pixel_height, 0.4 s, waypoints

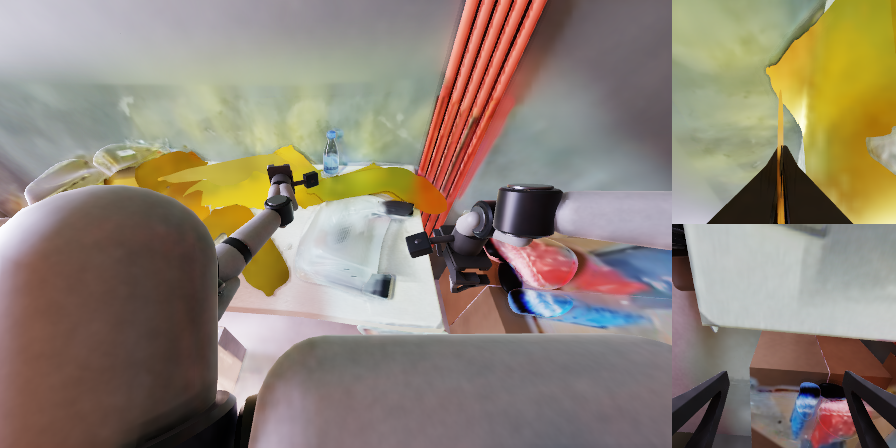R 242 451 282, 0 100 -1, 0 1 100, 89. L -180 442 655, -15 19 97, 3 98 -19, 0. Base. Camera 537, -1 73 68, 100 1 0

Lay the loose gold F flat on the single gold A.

L273203094498485498499
